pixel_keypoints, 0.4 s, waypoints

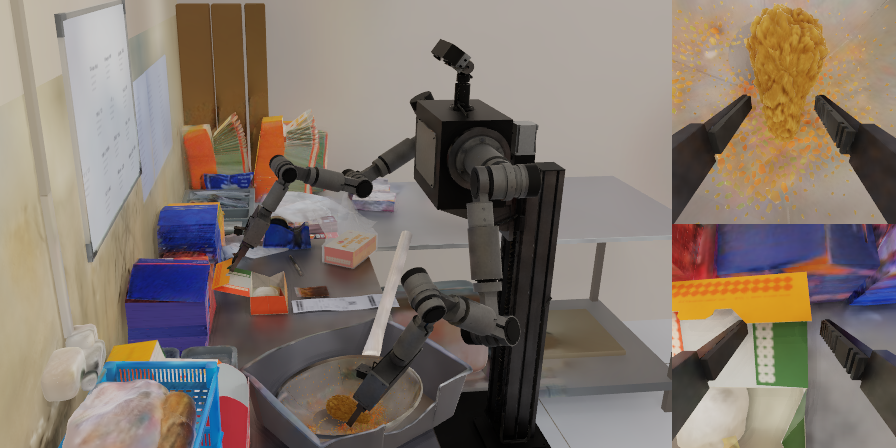R -295 115 2003, -53 83 18, -8 -25 96, 61. L 47 387 1413, -41 75 52, 50 -29 81, 53. Camera 885, 0 -94 -34

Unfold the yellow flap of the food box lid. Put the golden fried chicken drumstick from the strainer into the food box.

R417499497395557499397546495 L551726500531769497517793503
